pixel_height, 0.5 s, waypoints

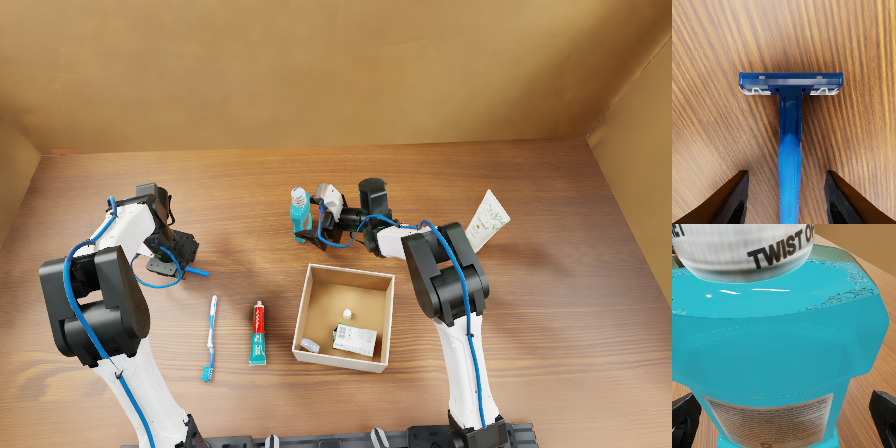R -65 791 464, -94 27 23, 24 2 97, 96. L -349 837 348, 0 100 -2, 25 2 97, 43. Camera 854, 1 87 49, 100 -1 0

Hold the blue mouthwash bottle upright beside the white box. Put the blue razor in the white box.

R304218060500501499501 L185268016500500500501
